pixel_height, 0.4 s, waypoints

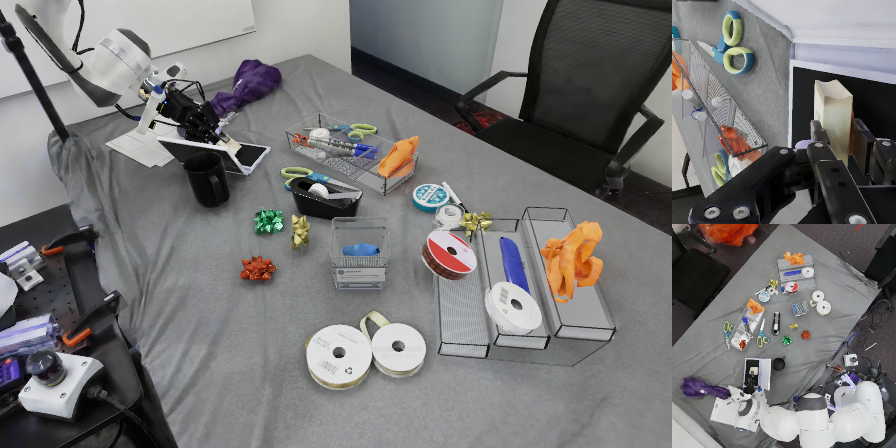R -323 559 958, 73 62 -27, -60 78 18, 22. Camera 606, -4 67 74, 100 5 0

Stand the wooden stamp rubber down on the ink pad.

R225139044504500498478
